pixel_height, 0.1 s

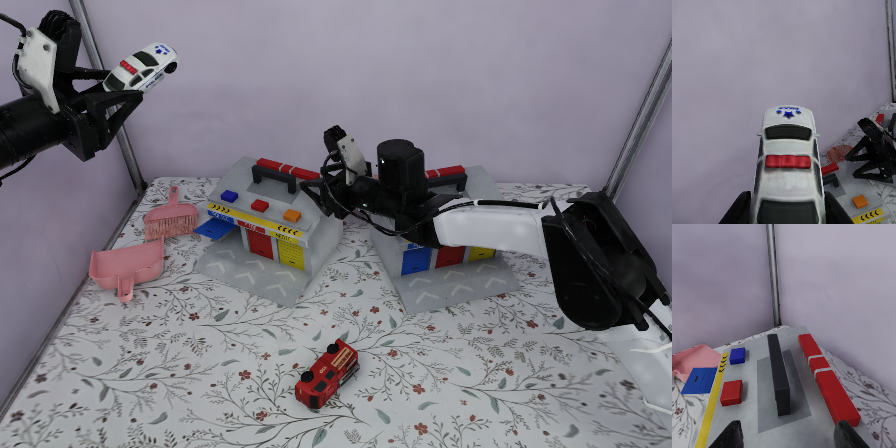R -41 466 687, -80 12 58, 59 1 81, 50. L -269 228 535, 58 -1 82, 77 33 -54, 39. Camera 657, -1 64 77, 100 1 0

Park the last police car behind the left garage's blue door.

R316179194501500500499 L130148338474486502461
